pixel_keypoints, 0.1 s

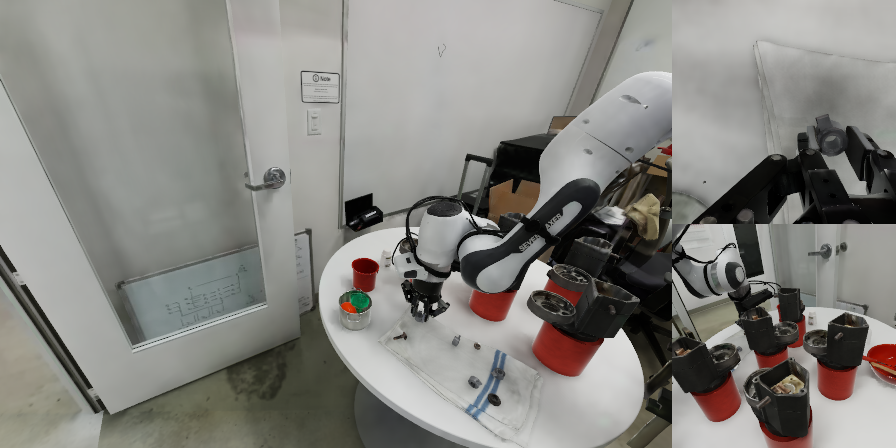R 232 255 753, 2 84 54, 71 37 -60, 22. Camera 607, 2 -89 -46

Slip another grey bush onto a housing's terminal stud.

R594584449585618469592625488
